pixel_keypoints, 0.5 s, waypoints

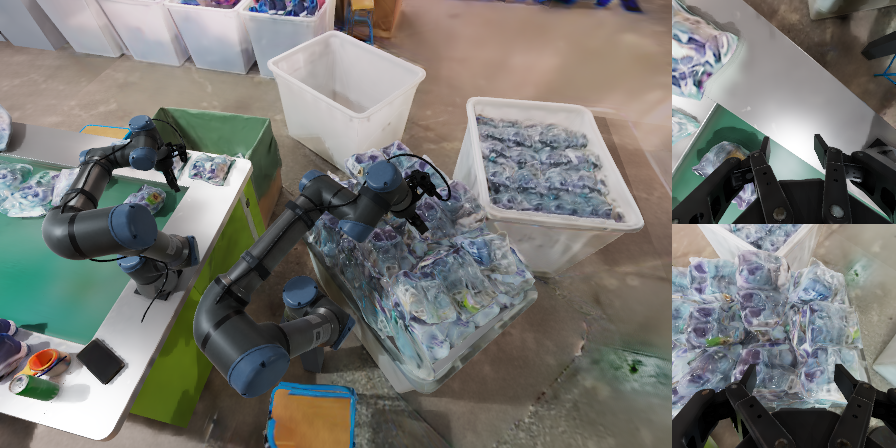R 233 -13 1020, 42 31 85, 51 70 -50, 88. L -660 -159 1387, 0 59 81, 45 72 -52, 55. Camera 1234, 0 -59 -81

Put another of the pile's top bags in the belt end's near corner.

R566472500565476500587512500 L368414483376455485379437483
